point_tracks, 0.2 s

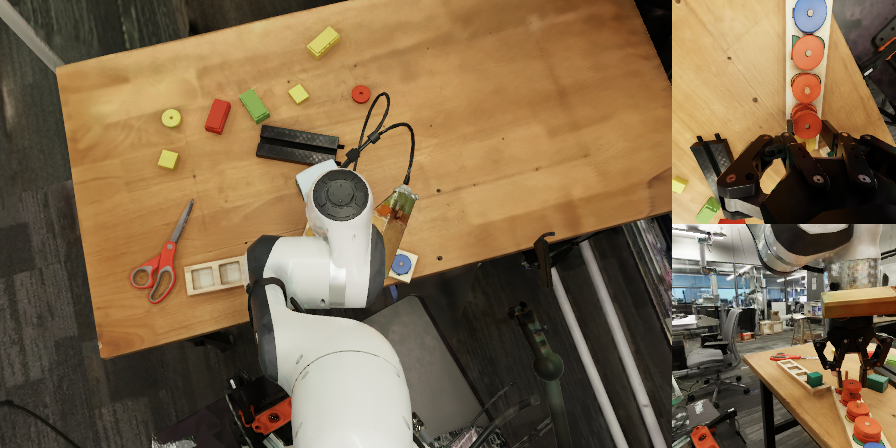R 0 23 1089, 0 17 99, -35 92 -16, 35. Camera 1118, 0 -26 -97
0: (336.2, 225.6, 0.971)
1: (341.5, 222.7, 1.094)
2: (330.6, 251.7, 1.085)

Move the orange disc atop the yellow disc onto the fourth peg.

0: (335.8, 220.1, 0.980)
1: (338.0, 232.5, 1.099)
2: (334.1, 242.7, 1.094)
